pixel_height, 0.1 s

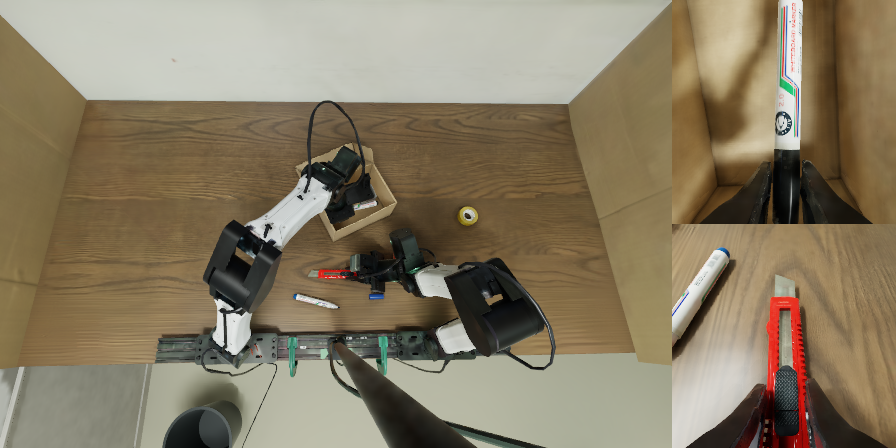R 69 881 151, -84 54 1, 1 0 100, 22. L 45 822 316, 25 96 11, 35 2 -94, 15. Camera 903, 3 95 32, 100 -3 0

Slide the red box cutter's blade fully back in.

R351273019499500499499 L345212071498501501485
